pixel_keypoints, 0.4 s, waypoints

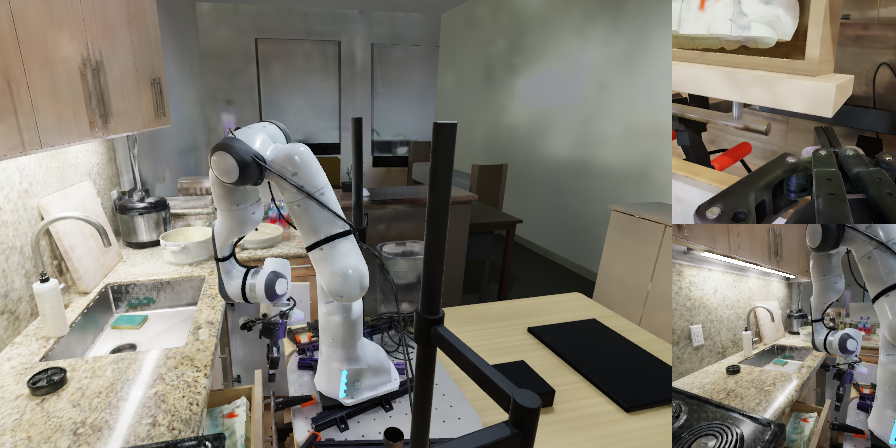R -188 449 1098, -4 99 -11, -27 10 96, 1. Camera 673, 0 -96 -29

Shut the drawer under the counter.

R428676483414740481414738473
